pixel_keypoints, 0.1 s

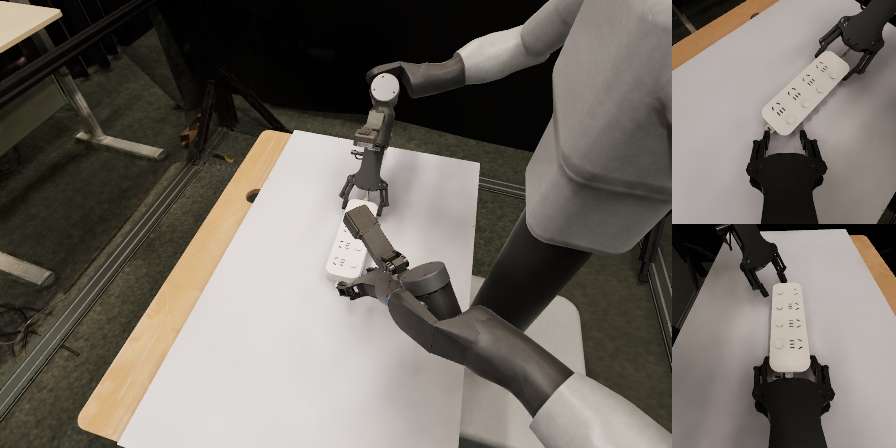R 58 -35 872, -20 98 3, -96 -21 17, 72. L 41 105 750, -32 4 95, 87 -38 31, 56. Camera 693, 0 -63 -77

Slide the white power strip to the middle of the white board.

R537397500544482501507470499 L546591507536571505504594507
